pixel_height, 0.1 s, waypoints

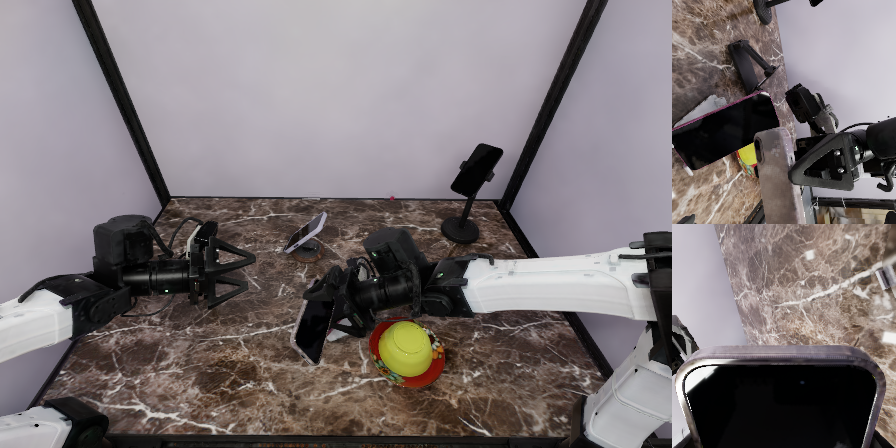R -23 510 350, -83 55 13, 52 83 -19, 76. L -160 447 380, 92 26 29, 31 -94 -14, 94. Camera 660, 1 65 76, 100 -1 0

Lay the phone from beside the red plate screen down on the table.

R316286201509500526460 L249280216491512487501
